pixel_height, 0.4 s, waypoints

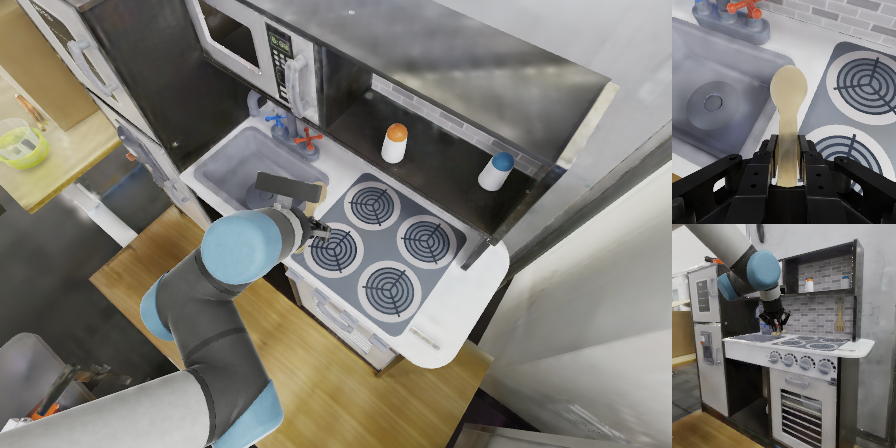R -58 593 312, 16 82 55, 96 0 -27, 17. Camera 914, 0 89 46, 100 0 0

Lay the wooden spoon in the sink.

R269192314500442501483
